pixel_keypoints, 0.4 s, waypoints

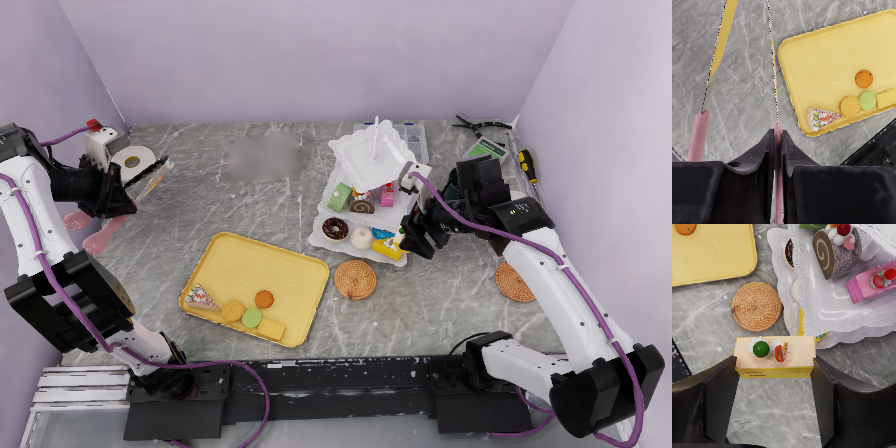R 143 14 835, -68 3 73, 45 -77 46, 62. L -392 -35 819, 49 -3 87, 80 41 -44, 5. Camera 941, 2 -53 -85

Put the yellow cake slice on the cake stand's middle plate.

R672460602610460584617438561 L231471500299475502293470498
